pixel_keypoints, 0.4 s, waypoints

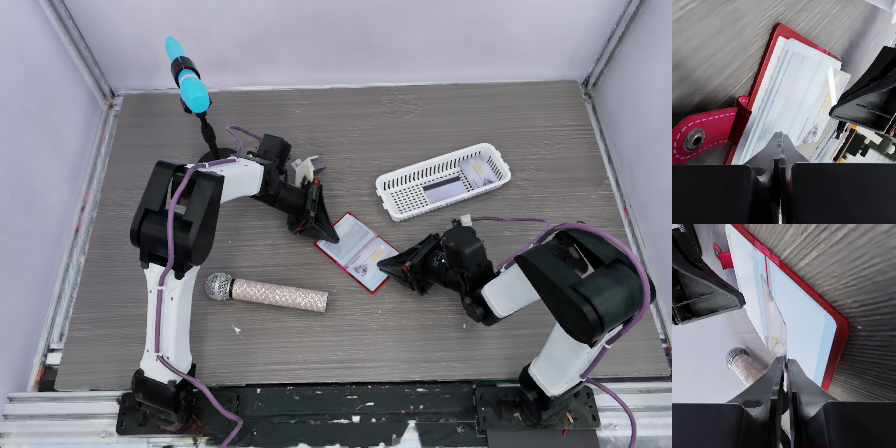R 97 77 1024, -62 -24 75, 39 73 55, 2. L -5 22 1063, 82 37 44, 57 -37 -73, 0. Camera 960, -2 -49 -87

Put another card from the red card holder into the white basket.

R603576458555549471558558467 L446484502499515504494520503
